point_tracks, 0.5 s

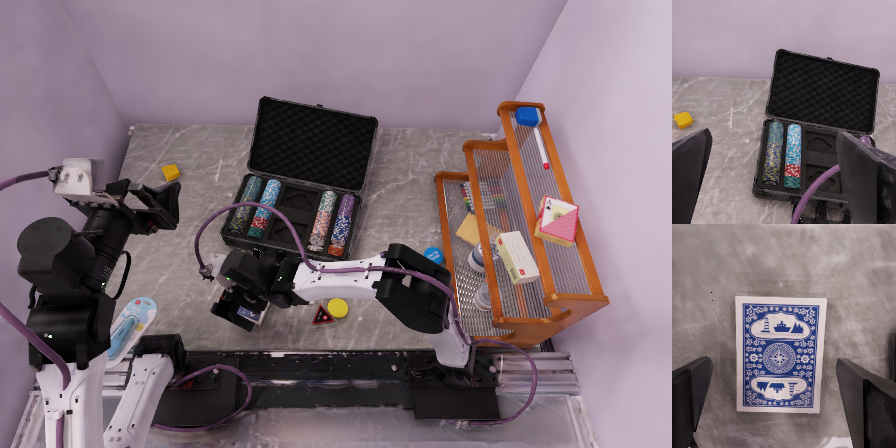R -212 181 940, -63 23 74, 29 -81 51, 86. L -304 -64 653, 14 -86 49, 98 5 -19, 86. Camera 951, 4 -52 -85
0: (271.4, 296.8, 0.851)
1: (235.4, 323.3, 0.913)
2: (254.0, 281.9, 0.967)
10: (117.7, 250.5, 0.594)
11: (177.5, 185.4, 0.643)
12: (119.0, 183.1, 0.663)

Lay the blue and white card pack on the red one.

0: (271.3, 300.1, 0.866)
1: (234.7, 324.7, 0.927)
2: (254.0, 284.5, 0.981)
10: (117.6, 250.5, 0.594)
11: (177.5, 185.3, 0.643)
12: (118.9, 183.1, 0.663)
